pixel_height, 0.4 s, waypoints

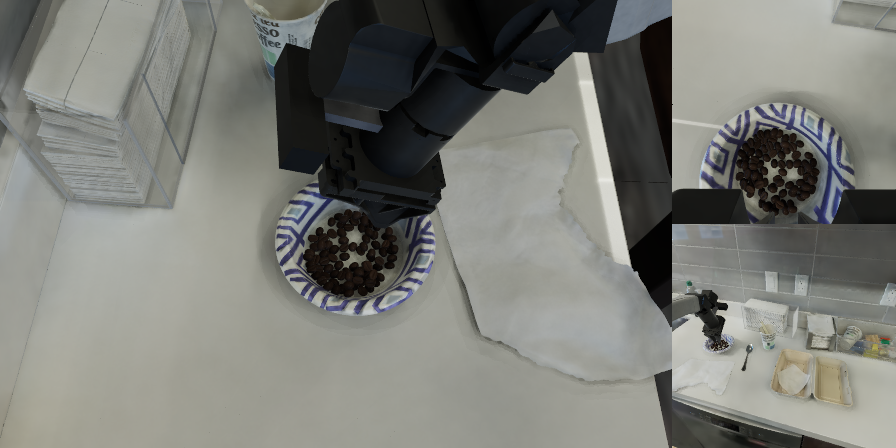R 49 475 252, -42 91 -7, -9 3 100, 19. Camera 544, 1 89 45, 100 -1 0

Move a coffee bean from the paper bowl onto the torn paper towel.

R355233035502503499501
